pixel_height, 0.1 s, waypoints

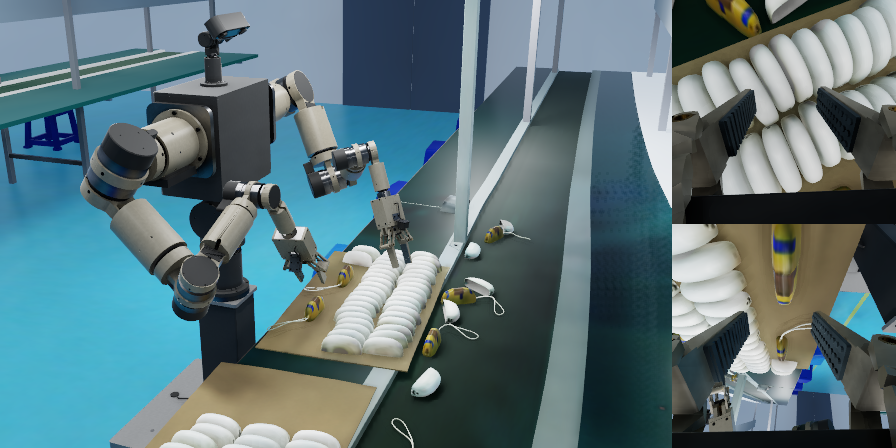R -60 759 1686, 27 84 47, -93 10 35, 52. L 178 783 1841, 25 91 -34, -64 -11 -76, 51. Camera 861, 0 34 94, 100 0 0

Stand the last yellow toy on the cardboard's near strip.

R312278101500501500501 L412260088498474494501
